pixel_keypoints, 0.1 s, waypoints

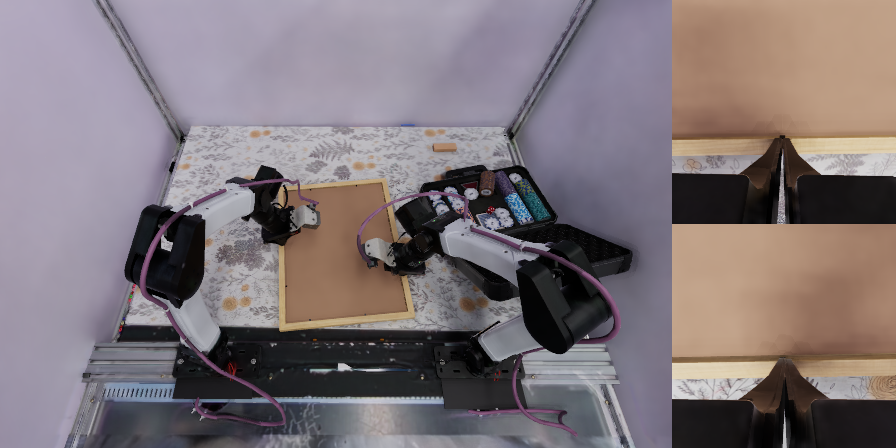R 169 128 876, -38 49 78, -7 -86 50, 1. L -145 48 929, 41 45 79, 8 85 -52, 1. Camera 854, -2 -51 -86

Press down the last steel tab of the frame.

R582550516556590501554575508 L432504518457541507457528513
